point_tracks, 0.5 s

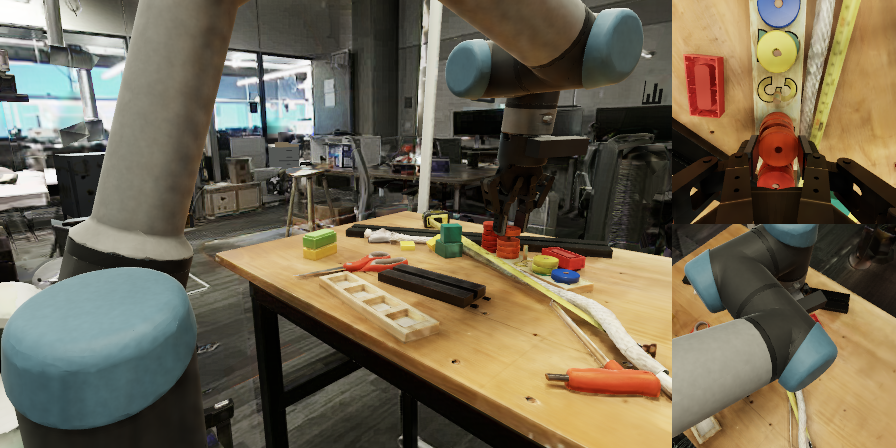R 304 -1 700, -1 94 35, -95 10 -30, 33. Camera 244, -3 -97 -23
0: (522.4, 154.4, 0.658)
1: (523.1, 221.7, 0.708)
2: (498.0, 224.8, 0.692)

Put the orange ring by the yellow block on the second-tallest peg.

0: (522.1, 158.8, 0.661)
1: (520.1, 225.9, 0.709)
2: (500.6, 228.4, 0.696)
